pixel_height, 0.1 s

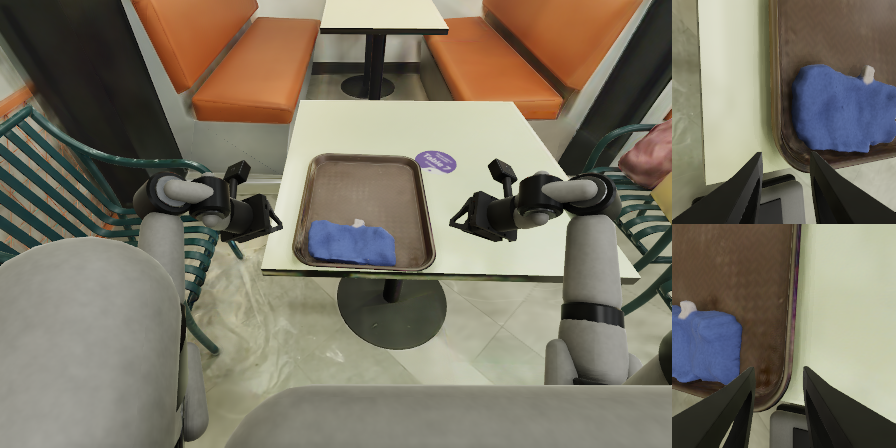R 249 484 465, -42 76 50, 88 48 2, 30. L -130 486 461, 45 76 47, 88 -47 -8, 30. Base. Camera 589, 0 72 69, 100 0 0

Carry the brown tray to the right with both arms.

R460224105500500500499 L272227103500500500499 B510498501
